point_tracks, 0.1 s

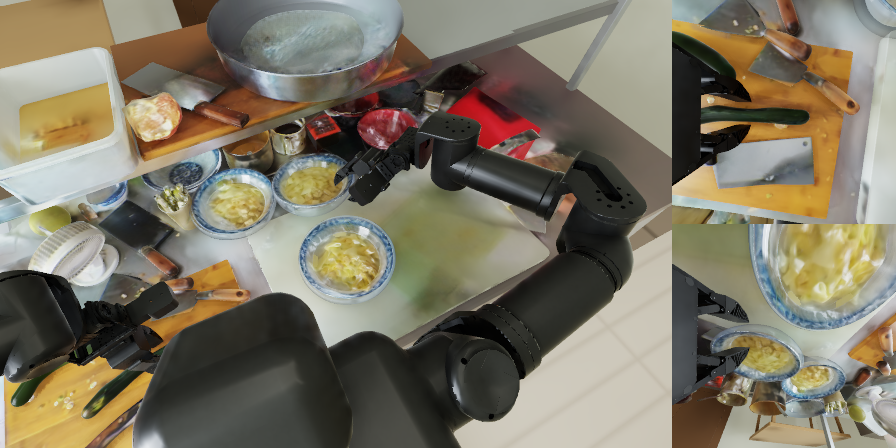R 25 -89 920, -50 27 83, -67 -72 -17, 44. L -367 268 765, 11 47 87, 58 68 -44, 41. Camera 819, 0 -55 -83
0: (374.1, 170.1, 0.821)
1: (354.6, 198.0, 0.926)
2: (337.5, 179.1, 0.914)
10: (124.0, 341.5, 0.660)
11: (165.0, 365.2, 0.751)
12: (154.1, 340.5, 0.778)

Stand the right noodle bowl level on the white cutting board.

0: (369.1, 174.8, 0.840)
1: (350.2, 201.1, 0.945)
2: (334.6, 184.2, 0.935)
10: (111.6, 337.6, 0.630)
11: (155.8, 362.9, 0.722)
12: (144.7, 337.0, 0.749)
